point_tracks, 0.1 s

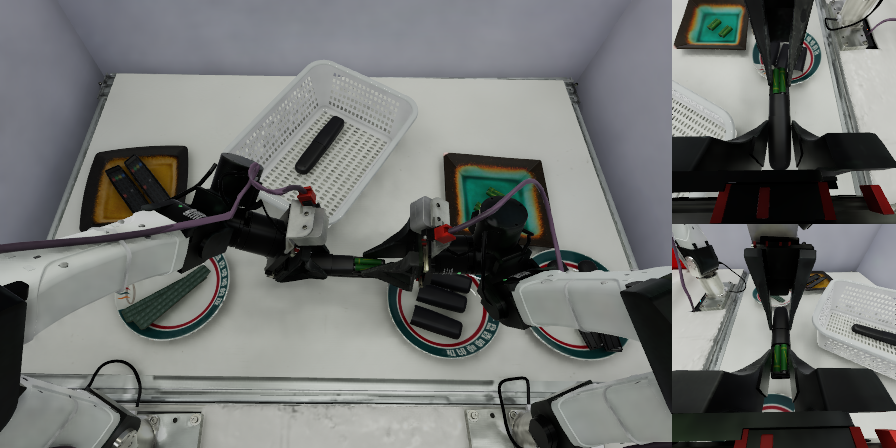R 54 60 629, -99 -1 12, 7 -88 47, 25. L -22 59 643, 89 27 37, -7 88 -47, 35. Camera 707, 1 -47 -88
0: (449.3, 264.6, 0.615)
1: (370.0, 276.0, 0.619)
2: (370.9, 249.7, 0.640)
10: (249.8, 242.0, 0.599)
11: (320.8, 277.4, 0.630)
12: (323.9, 245.7, 0.656)

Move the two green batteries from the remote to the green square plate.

0: (448.2, 264.9, 0.618)
1: (369.5, 276.1, 0.623)
2: (370.3, 250.6, 0.644)
10: (249.8, 242.0, 0.599)
11: (321.8, 267.0, 0.639)
12: (323.0, 255.5, 0.648)
